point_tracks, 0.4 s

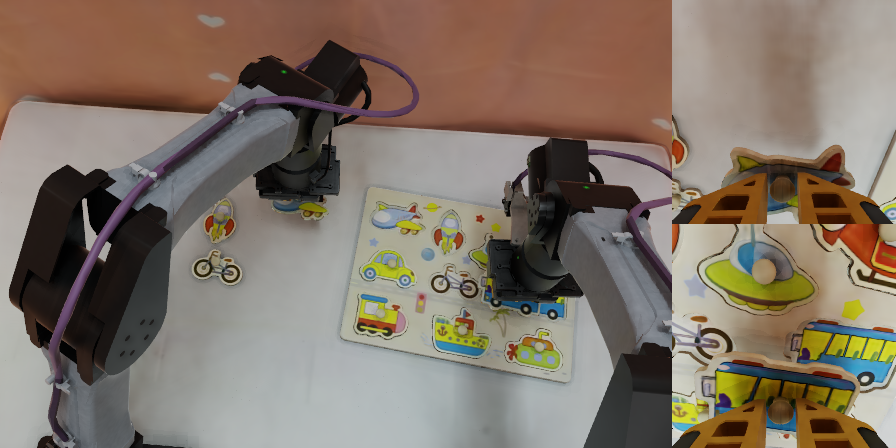R 224 80 780, 0 37 93, 100 4 -1, 11. L -50 -43 808, -4 28 96, 100 4 3, 11. Camera 813, 0 -37 -93
0: (545.0, 257.6, 0.669)
1: (502.6, 287.3, 0.781)
2: (527.1, 288.2, 0.780)
10: (295.7, 154.6, 0.693)
11: (309.3, 191.1, 0.809)
12: (285.7, 190.1, 0.808)

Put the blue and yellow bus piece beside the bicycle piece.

0: (480.3, 249.4, 0.649)
1: (450.7, 282.7, 0.760)
2: (467.2, 283.7, 0.760)
10: (247.9, 152.1, 0.694)
11: (264.2, 189.5, 0.809)
12: (248.8, 188.5, 0.809)
